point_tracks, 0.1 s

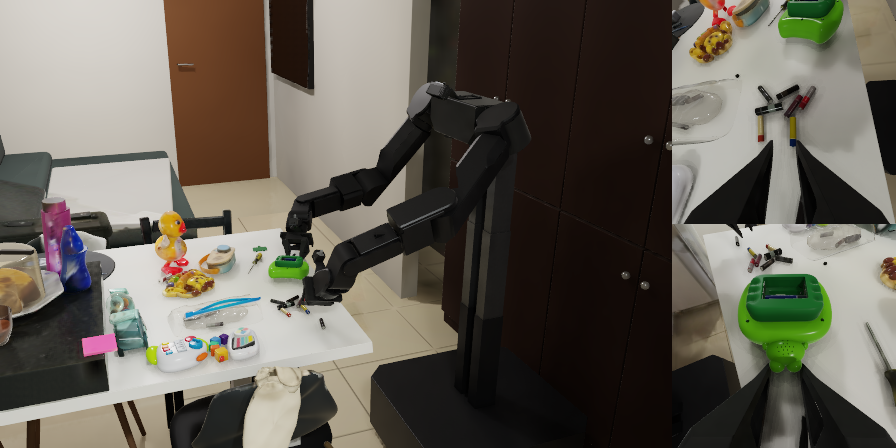R -133 119 2026, -9 83 -55, -99 -3 12, 35. L -74 203 1704, -47 43 77, 87 8 49, 26. Camera 820, 0 -94 -34
0: (298.4, 229.8, 2.091)
1: (302.2, 262.1, 2.022)
2: (285.1, 261.4, 2.029)
10: (329.2, 284.6, 1.612)
11: (315.9, 301.0, 1.715)
12: (300.4, 300.6, 1.693)

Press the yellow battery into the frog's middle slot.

0: (298.2, 229.3, 2.090)
1: (299.9, 261.4, 2.022)
2: (286.9, 260.8, 2.027)
10: (329.2, 287.8, 1.613)
11: (316.3, 304.4, 1.716)
12: (300.4, 304.0, 1.694)
